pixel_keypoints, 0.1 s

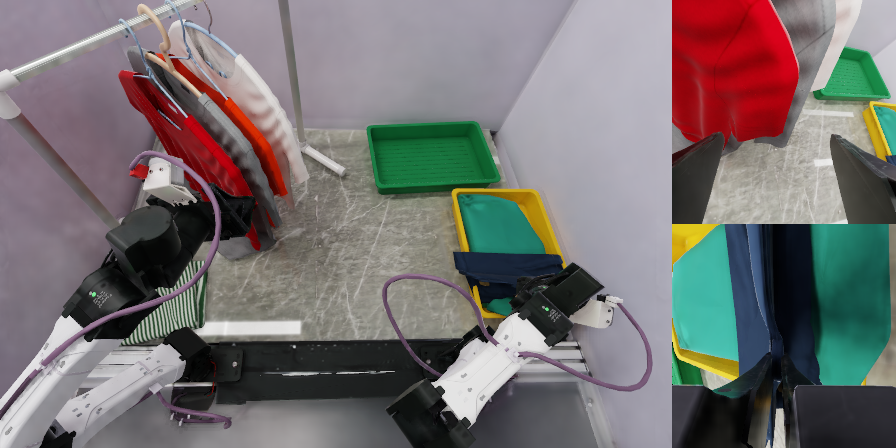R 428 143 765, 54 -2 84, -4 100 5, 9. L -195 -40 618, 23 -73 65, 91 -9 -41, 87. Camera 855, 2 -51 -86

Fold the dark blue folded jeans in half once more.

R686613505691591504691604503 L360544500
